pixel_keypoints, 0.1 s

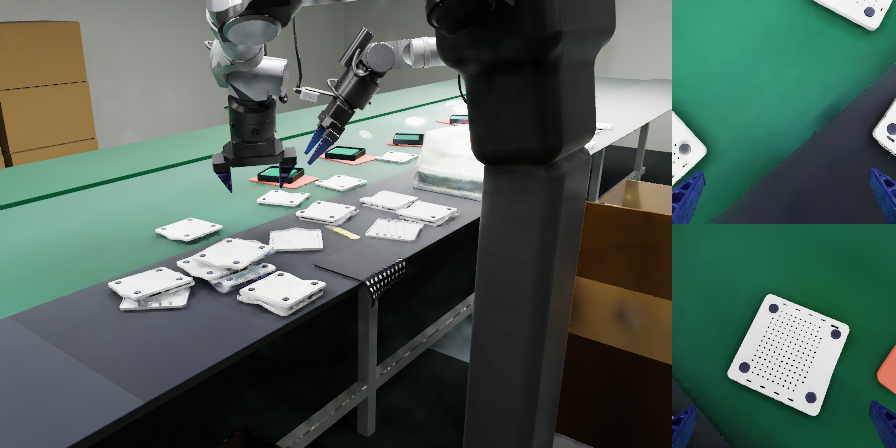R -66 -166 1504, -64 75 19, -12 -34 93, 103. L -168 -81 1303, -7 62 78, 98 -10 18, 102. Camera 454, 0 -94 -34

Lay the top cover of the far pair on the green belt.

R506335503478402501474384505 L435377509473435498413437522
